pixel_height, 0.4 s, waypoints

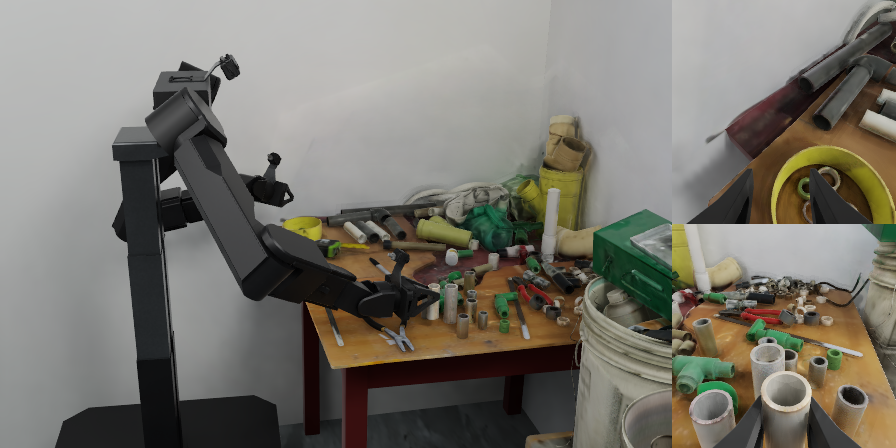R 204 715 1523, 92 11 38, 39 0 -92, 24. L -142 687 2110, 53 41 74, 81 0 -59, 34. Camera 797, 0 34 94, 100 0 0

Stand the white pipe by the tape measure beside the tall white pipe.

R430302065500500500495 L286197110500500500499
